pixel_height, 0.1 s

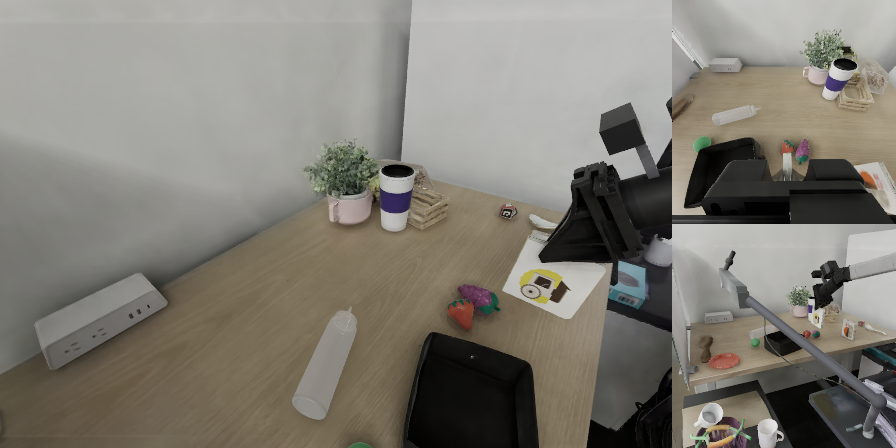R 277 257 315, -64 59 49, 61 1 79, 11. Camera 450, -2 53 85, 100 4 0

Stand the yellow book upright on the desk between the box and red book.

R567228205504498504489
